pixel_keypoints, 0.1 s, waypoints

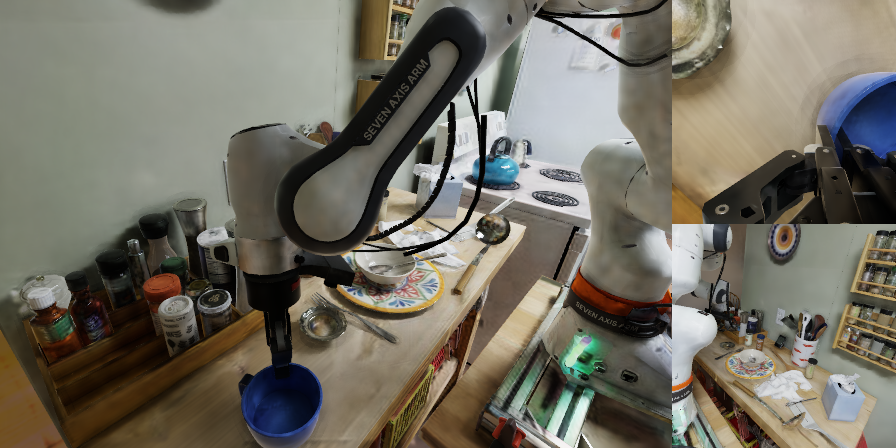R -81 215 486, 4 96 27, 26 25 -93, 7. Camera 468, 4 -89 -45

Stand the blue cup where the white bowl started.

R461583526465685515469696531
